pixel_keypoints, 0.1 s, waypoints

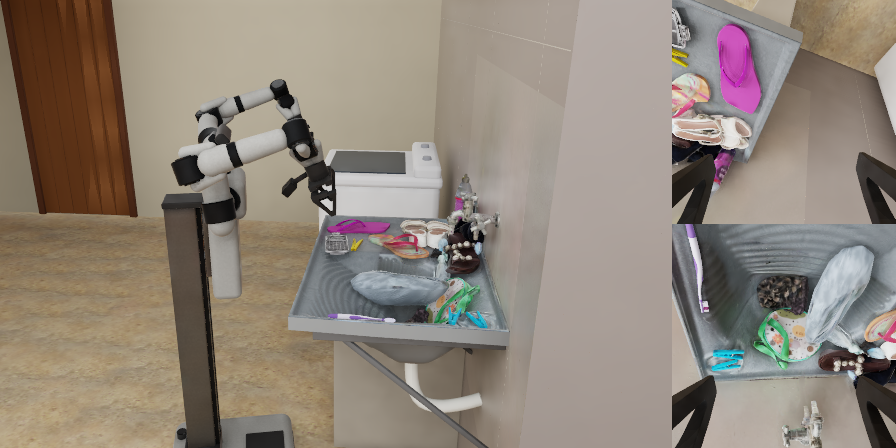R -11 -53 1617, 36 82 45, -3 -47 88, 89. L -106 -284 2248, 39 88 29, -24 -21 95, 89. Base. Camera 792, 0 -94 -34

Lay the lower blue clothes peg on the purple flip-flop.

R479415500496484500496458500 L460345500470387500475391500 B515500511
